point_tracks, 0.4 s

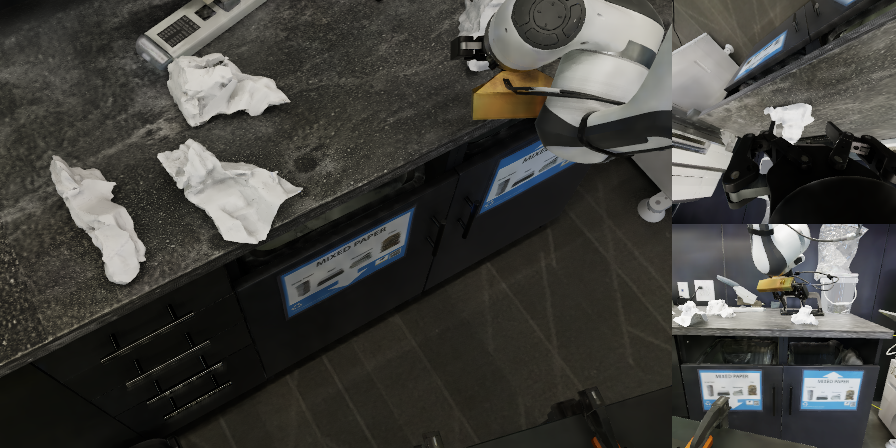R 248 -261 1008, 10 -14 99, -100 1 10, 89. Camera 865, 0 -46 -89
0: (511.8, 42.4, 0.889)
1: (535.1, 51.7, 1.002)
2: (462.6, 54.3, 1.013)

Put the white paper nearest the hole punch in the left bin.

0: (514.2, 9.9, 0.914)
1: (530.2, 22.4, 1.032)
2: (460.5, 23.5, 1.034)
